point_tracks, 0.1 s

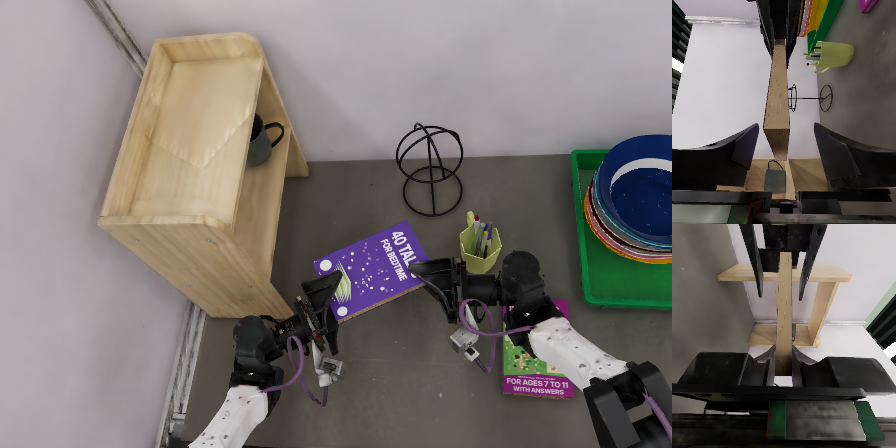R 145 91 970, -98 5 18, -18 -48 -86, 20. L 10 122 991, 90 -44 7, 18 50 85, 86. Camera 1154, -17 -46 -87
0: (482.8, 271.7, 0.948)
1: (415.6, 277.9, 0.987)
2: (414.5, 269.1, 0.953)
10: (283.4, 318.0, 0.982)
11: (345.9, 300.0, 1.036)
12: (336.4, 277.3, 0.946)

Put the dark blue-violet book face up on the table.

0: (482.8, 271.8, 0.949)
1: (415.3, 275.8, 0.979)
2: (414.8, 271.4, 0.962)
10: (282.4, 317.1, 0.980)
11: (344.9, 297.7, 1.033)
12: (335.2, 276.3, 0.942)
